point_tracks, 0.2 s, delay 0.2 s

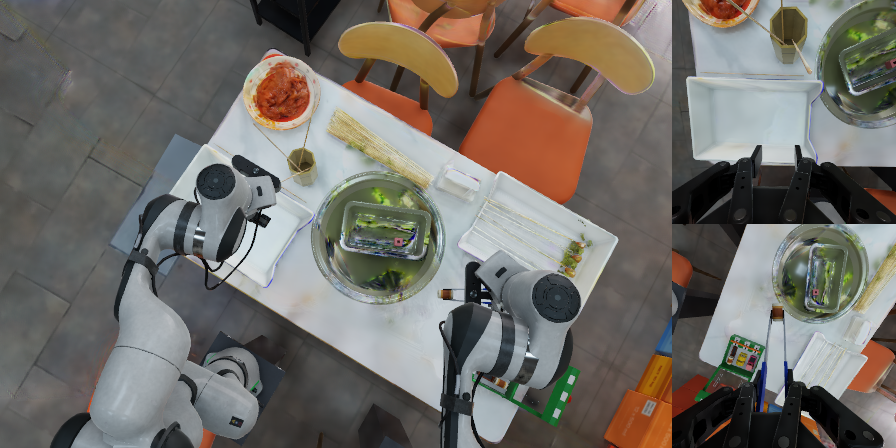R 337 154 1042, 6 14 99, 6 -99 13, 34. L -215 -24 1213, 0 14 99, 86 51 -7, 45. Camera 1475, 0 -14 -99
0: (510.8, 297.1, 0.924)
1: (494.0, 309.4, 1.039)
2: (494.4, 283.6, 1.046)
10: (239.9, 205.7, 1.094)
11: (260.3, 221.2, 1.210)
12: (238.0, 207.7, 1.215)

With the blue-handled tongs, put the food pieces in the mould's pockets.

0: (551.4, 359.5, 0.891)
1: (528.0, 364.9, 1.006)
2: (532.6, 339.8, 1.013)
10: (239.9, 205.7, 1.094)
11: (260.3, 221.2, 1.210)
12: (238.0, 207.6, 1.215)
